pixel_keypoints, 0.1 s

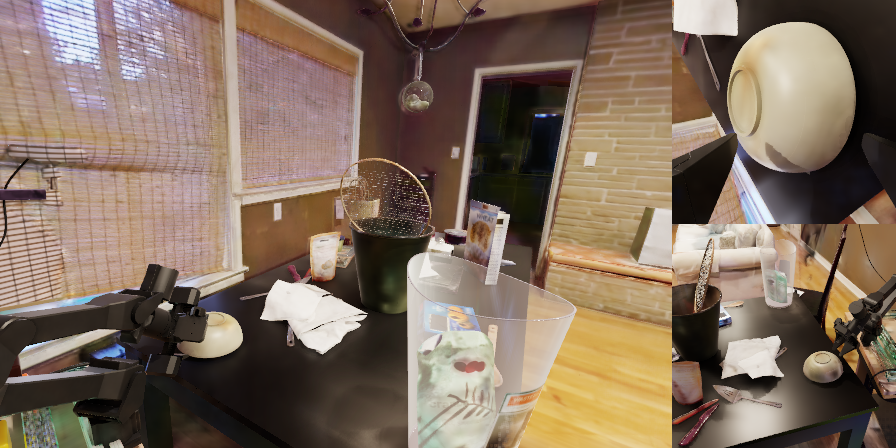R -349 265 779, 10 47 88, -9 88 -47, 85. Camera 516, 3 -97 -23

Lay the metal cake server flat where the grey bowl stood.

R329606497360605497346674473
